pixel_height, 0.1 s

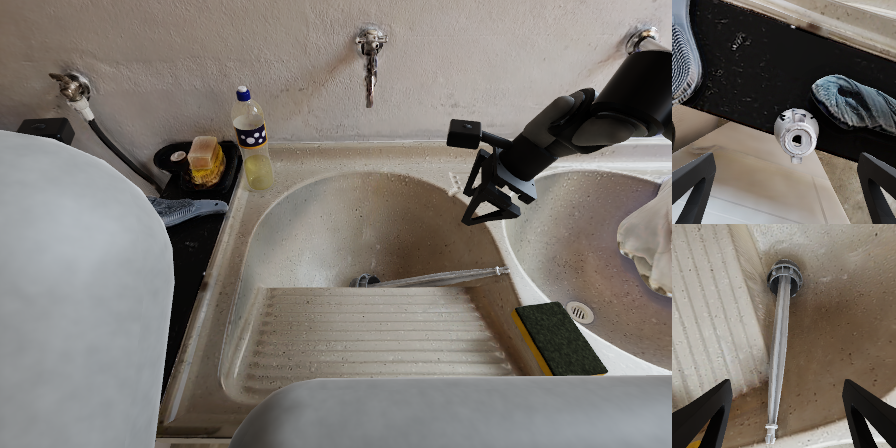R 210 365 391, -42 90 10, 30 3 95, 70. L -363 302 300, 33 94 11, 31 1 -95, 89. Base. Camera 479, -1 72 69, 100 1 0

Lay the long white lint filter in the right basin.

R471213102499501496501 L059221176 B500500500
